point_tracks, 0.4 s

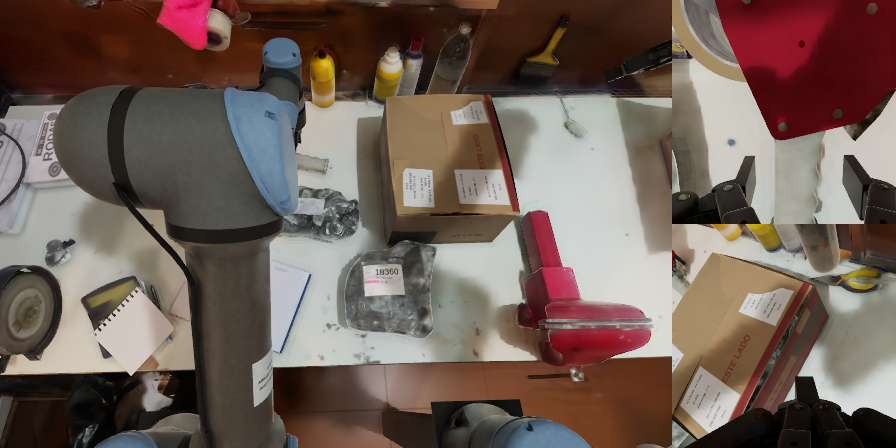R 534 -289 719, -51 11 85, 80 -30 52, 0. L -111 -199 1005, -2 44 90, 15 -89 44, 60. Camera 890, 2 -44 -90
0: (695.7, 41.8, 0.617)
1: (610.5, 74.9, 0.714)
2: (614.8, 74.0, 0.724)
10: (290.8, 119.7, 0.897)
11: (297.9, 138.7, 1.023)
12: (292.0, 162.5, 0.988)

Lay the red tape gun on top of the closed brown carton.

0: (695.7, 41.8, 0.617)
1: (610.4, 74.8, 0.714)
2: (614.8, 73.9, 0.724)
10: (291.5, 124.6, 0.912)
11: (298.3, 142.8, 1.037)
12: (292.5, 166.3, 1.002)
